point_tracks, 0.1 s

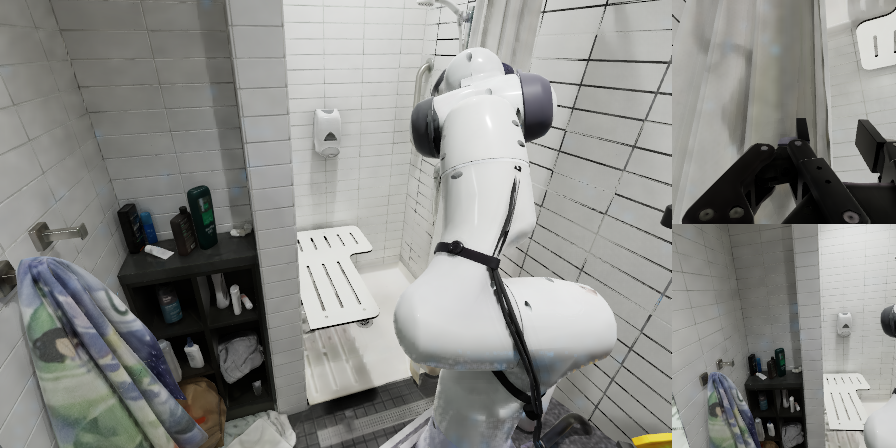R 445 -265 1162, 7 39 92, -99 -5 10, 38. Camera 654, 0 -88 -47
0: (473.5, 125.7, 1.052)
1: (471.6, 148.5, 1.159)
2: (454.5, 148.1, 1.165)

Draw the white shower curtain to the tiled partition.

0: (473.1, 124.1, 1.063)
1: (471.4, 146.7, 1.171)
2: (454.4, 146.1, 1.177)
